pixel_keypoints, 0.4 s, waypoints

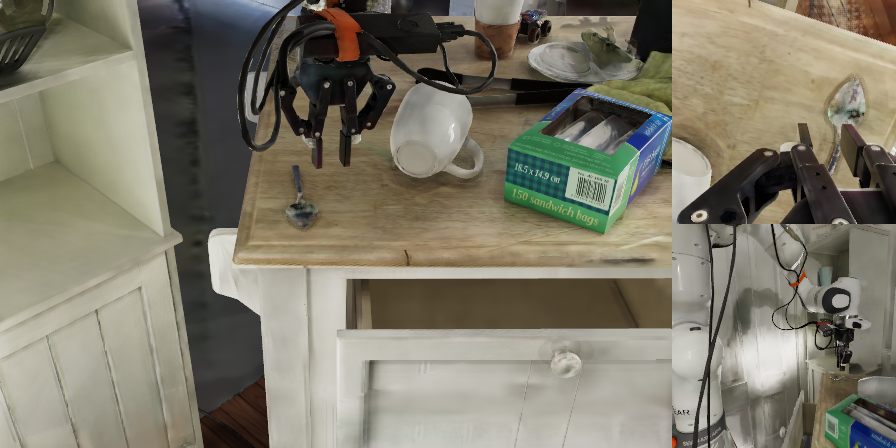R -5 -78 863, -3 87 50, -96 11 -26, 29. Camera 485, 0 -83 -55

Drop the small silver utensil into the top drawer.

R472247527497392527452395536
